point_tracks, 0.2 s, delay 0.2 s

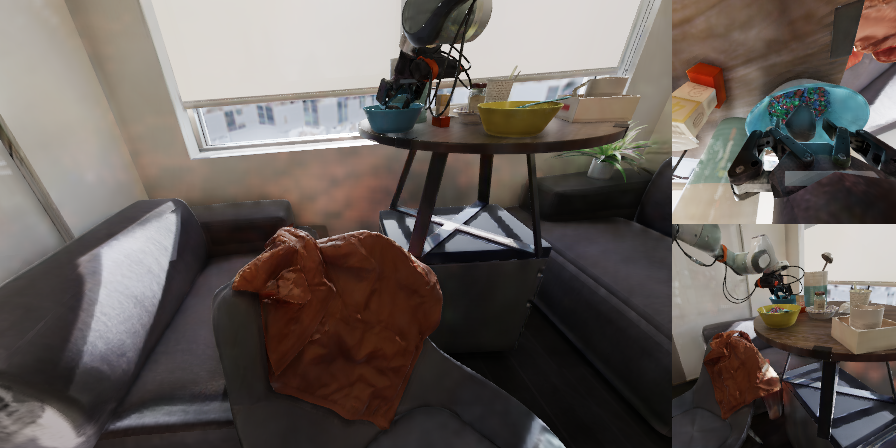R 168 -324 795, -16 60 78, -89 26 -38, 72. Camera 148, -6 -88 -47
0: (408.2, 71.3, 0.701)
1: (405.6, 112.2, 0.813)
2: (380.3, 115.5, 0.778)

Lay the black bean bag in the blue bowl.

0: (416.7, 44.0, 0.654)
1: (412.8, 91.4, 0.766)
2: (386.1, 94.0, 0.731)
